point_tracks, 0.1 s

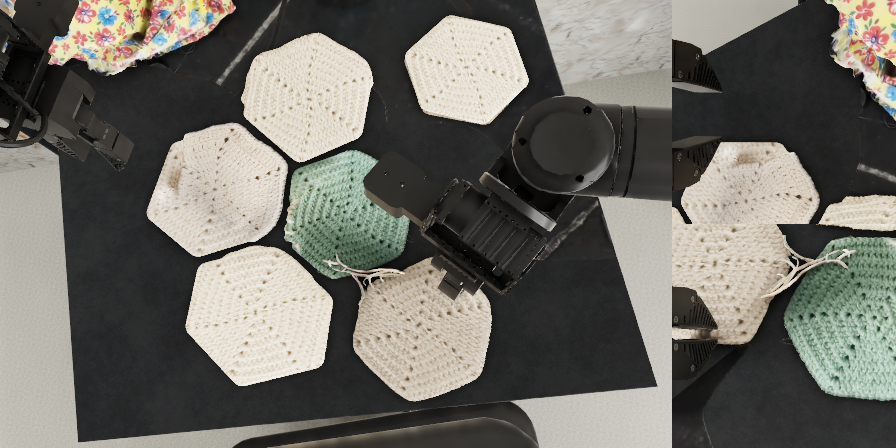R 152 65 830, 7 28 96, 63 -76 18, 9. L -288 -87 833, 7 28 96, 96 26 -14, 43. Camera 853, -6 -28 -96
0: (473.1, 253.3, 0.715)
1: (453.7, 286.2, 0.827)
2: (467.8, 267.9, 0.832)
10: (55.8, 109.8, 0.718)
11: (124.5, 159.2, 0.828)
12: (77.9, 146.8, 0.837)

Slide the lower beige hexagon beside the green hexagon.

0: (461.5, 254.6, 0.715)
1: (445.9, 284.4, 0.828)
2: (455.5, 271.6, 0.832)
10: (55.6, 109.9, 0.718)
11: (124.6, 159.2, 0.828)
12: (77.6, 146.7, 0.837)
